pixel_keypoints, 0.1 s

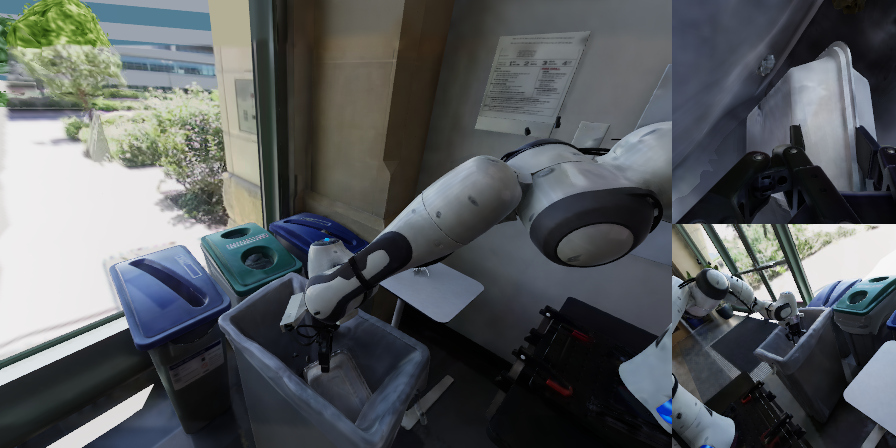R -27 374 734, -1 96 27, 6 -27 96, 41. Camera 698, 6 -90 -44

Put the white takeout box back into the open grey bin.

R487661512485722536486713484
